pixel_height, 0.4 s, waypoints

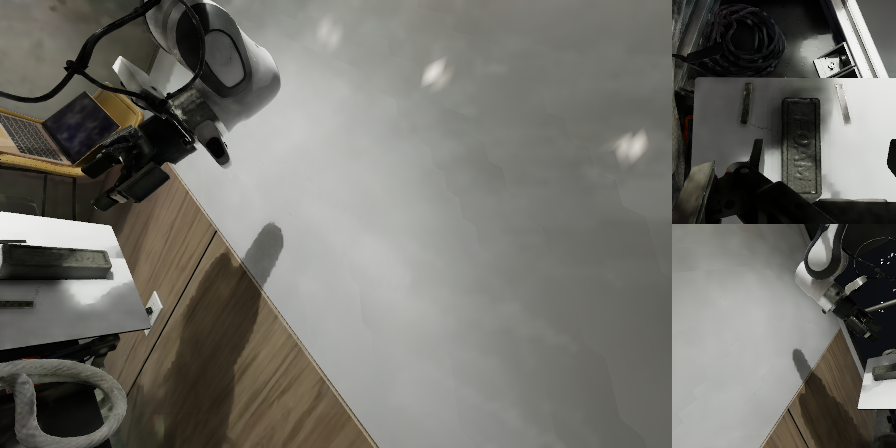R -282 254 412, -33 88 -34, -76 -4 64, 89. Camera 464, 15 22 96, 84 -54 0

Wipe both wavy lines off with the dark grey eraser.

R090194204501500495499
